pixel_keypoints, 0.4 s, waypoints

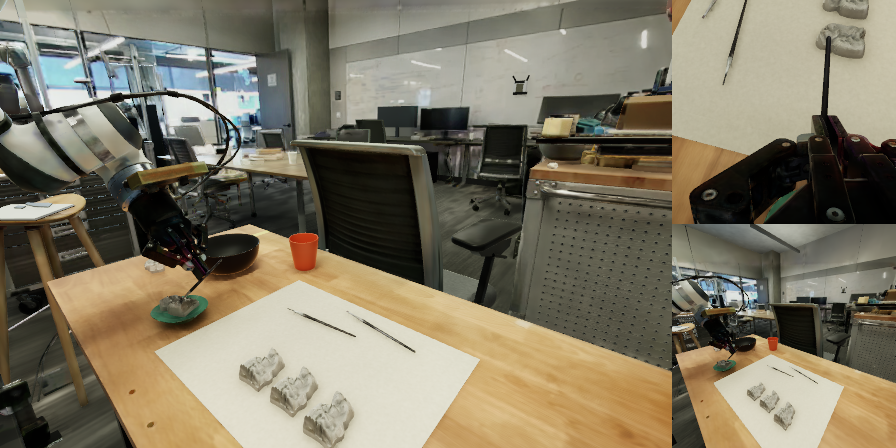R -246 86 607, 62 78 -5, -45 30 -84, 4. Camera 387, -2 -95 -31

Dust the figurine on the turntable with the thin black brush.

R335494488375572479367578487
